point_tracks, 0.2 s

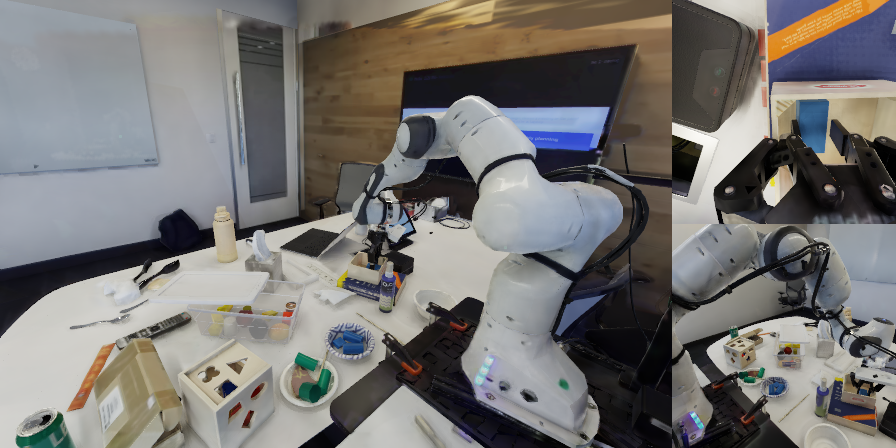R 161 174 1235, -4 94 34, -42 29 -86, 38. Camera 658, 3 -94 -34
0: (376.3, 239.0, 1.194)
1: (376.0, 262.3, 1.260)
2: (371.8, 268.0, 1.210)

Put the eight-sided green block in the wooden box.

0: (376.9, 229.1, 1.171)
1: (376.5, 253.4, 1.236)
2: (372.5, 258.9, 1.186)
